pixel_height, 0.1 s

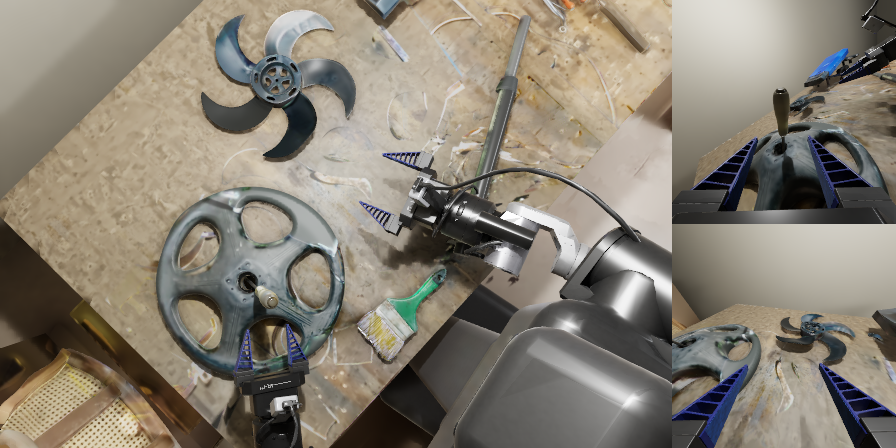R 77 1007 181, -87 26 42, 43 -1 90, 103. L -127 992 -113, -9 -4 100, 93 36 10, 75. Camera 1166, 0 100 9, 100 0 0

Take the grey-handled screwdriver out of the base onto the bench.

L266318176499501500499
